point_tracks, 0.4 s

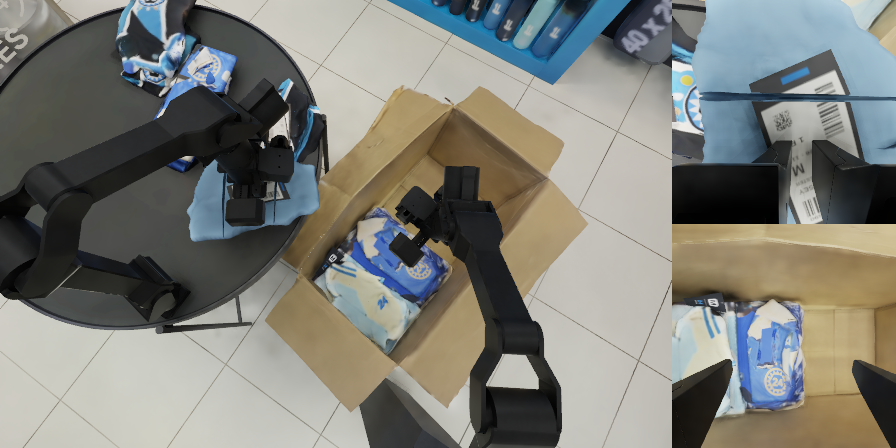R 172 -5 785, -20 -7 98, 67 -73 9, 86. L -147 -68 694, 7 28 96, 1 96 -29, 6. Camera 753, 0 -26 -97
0: (443.0, 225.6, 0.668)
1: (399.5, 239.6, 0.780)
2: (431.6, 203.7, 0.790)
10: (238.3, 159.7, 0.579)
11: (258.5, 194.7, 0.690)
12: (259.2, 181.9, 0.697)

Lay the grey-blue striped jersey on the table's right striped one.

0: (442.8, 225.6, 0.668)
1: (399.3, 239.7, 0.780)
2: (431.4, 203.7, 0.790)
10: (253.3, 121.5, 0.602)
11: (272.8, 157.1, 0.716)
12: (268.5, 149.1, 0.721)
